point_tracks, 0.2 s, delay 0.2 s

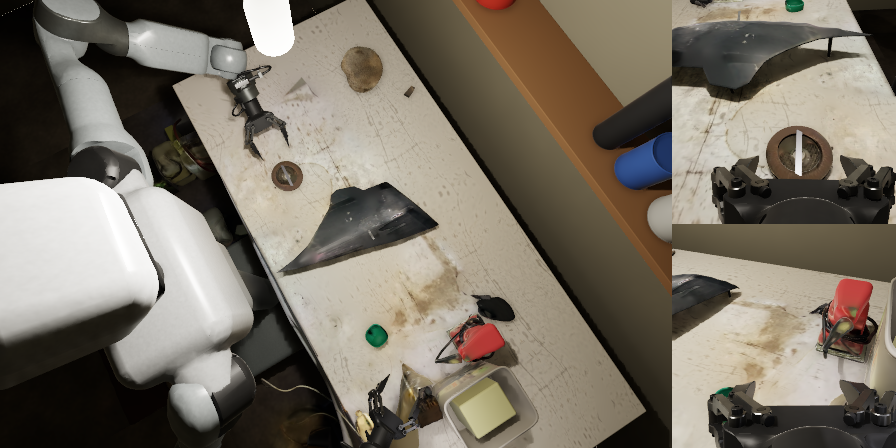R 169 413 941, 48 -50 72, 80 59 -12, 89. L -186 -221 1142, 37 77 52, -87 48 -9, 89. Camera 1160, 0 -20 -98
0: (384.4, 430.2, 0.855)
1: (385.2, 373.6, 0.948)
2: (420.6, 401.5, 0.935)
10: (256.6, 115.9, 1.080)
11: (259.5, 160.2, 1.138)
12: (291.1, 143.7, 1.147)

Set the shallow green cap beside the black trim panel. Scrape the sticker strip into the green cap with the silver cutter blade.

10: (258.9, 115.1, 1.084)
11: (259.5, 159.2, 1.141)
12: (291.9, 144.6, 1.151)
